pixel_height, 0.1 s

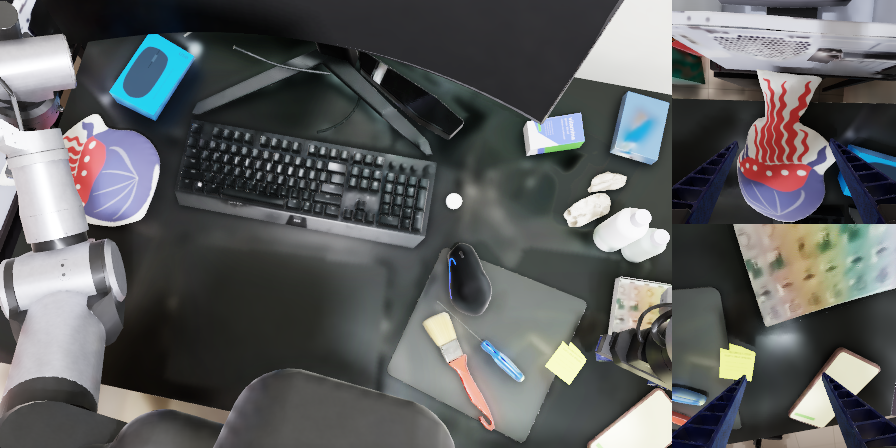R 452 1060 41, 0 100 0, 90 0 -43, 83. L -472 980 390, -37 93 6, 17 0 98, 103. Camera 1121, 0 97 25, 100 0 0

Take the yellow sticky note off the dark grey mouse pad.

R623367063500481499502 L036140142500500500500
